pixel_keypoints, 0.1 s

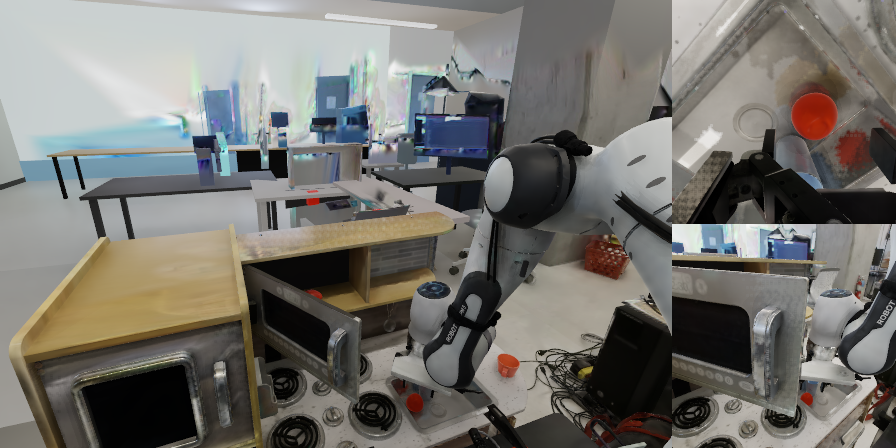R 220 442 862, 2 88 47, -92 -17 36, 70. Camera 720, 0 -94 -33

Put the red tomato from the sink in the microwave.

R586701512598755512567738510
